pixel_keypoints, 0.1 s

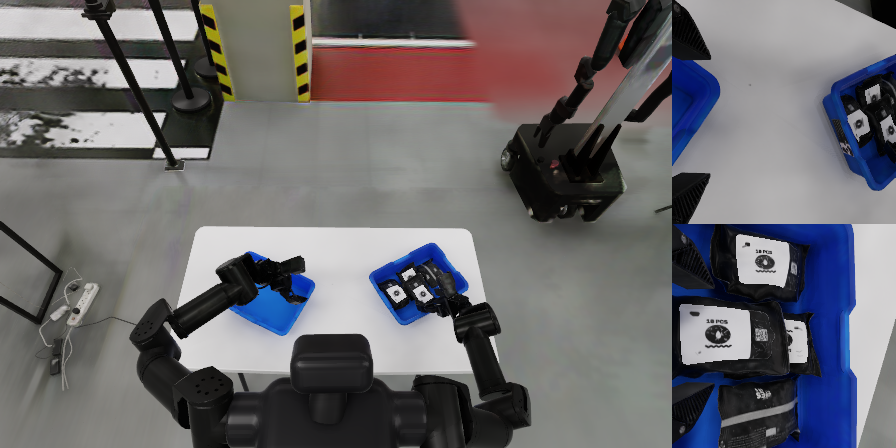R 339 275 1486, -32 -3 95, 87 -40 28, 82. L -108 217 1375, 53 33 78, 11 89 -45, 94. Camera 1431, 0 -57 -82

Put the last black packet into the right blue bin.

R609615487578615487603594489 L448581500471614502468571498
